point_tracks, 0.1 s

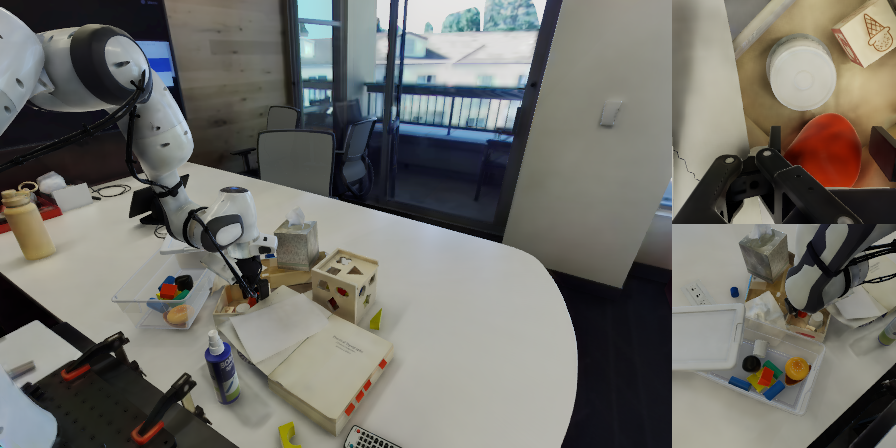R -239 223 979, 3 90 44, -74 -27 61, 67. Camera 666, -1 -89 -45
0: (247.6, 266.0, 0.927)
1: (262.6, 307.2, 0.953)
2: (244.9, 294.9, 1.006)

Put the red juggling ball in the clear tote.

0: (247.1, 266.0, 0.925)
1: (257.9, 304.4, 0.963)
2: (248.2, 297.7, 0.992)
